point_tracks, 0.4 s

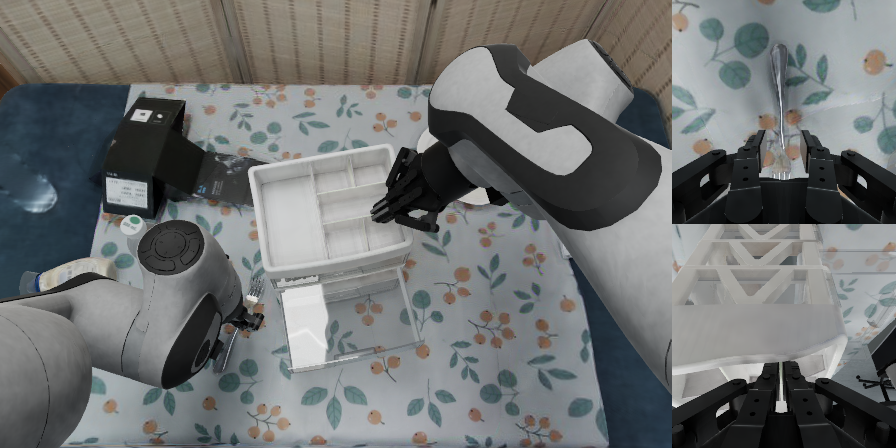R 69 -18 697, -60 41 69, 19 91 -37, 3. L -173 157 819, 0 41 91, -92 -36 17, 31. Camera 864, -1 -39 -92
0: (448.0, 170.6, 0.615)
1: (382.5, 204.1, 0.702)
2: (386.1, 218.7, 0.693)
10: (216.0, 298.8, 0.710)
11: (218.9, 312.1, 0.823)
12: (245.9, 324.1, 0.815)

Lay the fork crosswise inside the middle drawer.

0: (448.2, 174.6, 0.618)
1: (384.0, 209.8, 0.705)
2: (387.2, 222.3, 0.697)
10: (224.2, 301.5, 0.736)
11: (226.1, 313.7, 0.850)
12: (252.4, 324.7, 0.843)
